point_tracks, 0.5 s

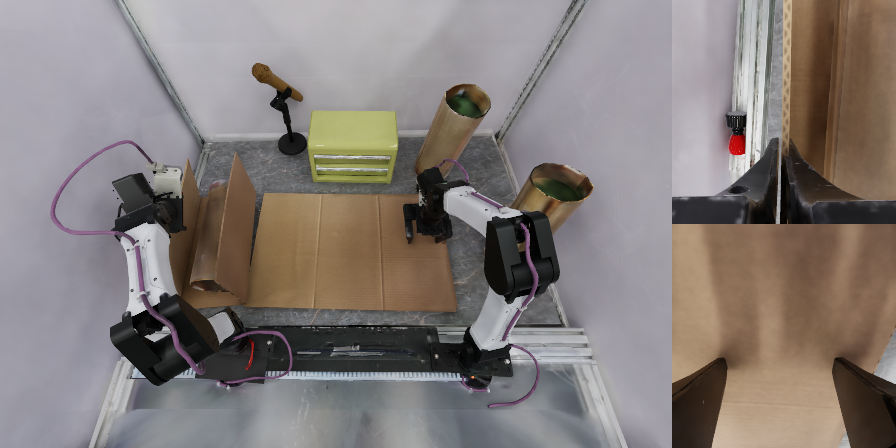R 267 44 921, 2 33 94, 100 -1 -2, 79. L -429 -10 801, -23 -19 95, 97 4 24, 3. Camera 853, -3 -49 -87
0: (433.7, 225.8, 0.808)
1: (406.4, 238.5, 0.922)
2: (438.8, 238.2, 0.920)
10: (161.0, 229.9, 0.686)
11: (180.5, 220.6, 0.803)
12: (171.3, 220.2, 0.798)

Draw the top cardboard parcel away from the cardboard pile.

0: (433.9, 228.0, 0.813)
1: (406.9, 240.8, 0.927)
2: (439.4, 240.4, 0.925)
10: (155.7, 228.0, 0.697)
11: (176.2, 219.4, 0.815)
12: (168.2, 218.4, 0.810)
